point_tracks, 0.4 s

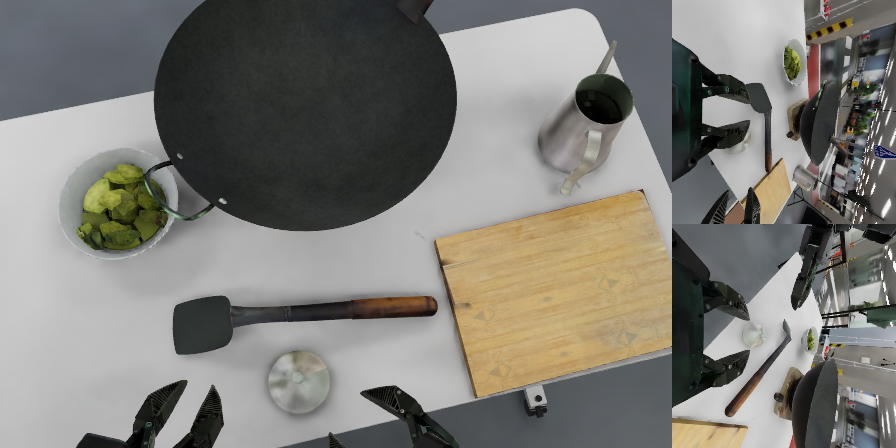R 15 237 863, -64 -30 70, 63 -73 26, 60. L -171 206 857, 25 -55 80, 97 14 -21, 35. Camera 998, 0 -34 -94
0: (418.4, 468.1, 0.779)
1: (327.6, 441.2, 0.853)
2: (368.1, 389.3, 0.874)
10: (152.2, 472.1, 0.762)
11: (217.6, 395.1, 0.852)
12: (176.6, 386.8, 0.863)

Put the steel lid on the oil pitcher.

0: (412.2, 463.9, 0.786)
1: (324.1, 435.8, 0.861)
2: (361.5, 388.1, 0.880)
10: (152.2, 471.7, 0.760)
11: (218.3, 394.2, 0.849)
12: (176.3, 385.7, 0.861)
